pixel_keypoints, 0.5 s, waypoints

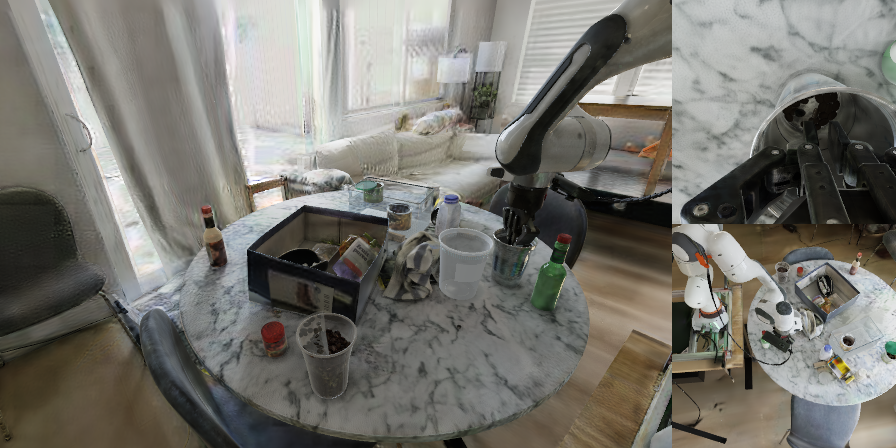R 427 59 781, 3 89 45, -6 45 -89, 15. Camera 506, -3 -89 -45

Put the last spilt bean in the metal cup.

R687468496671530500680544492
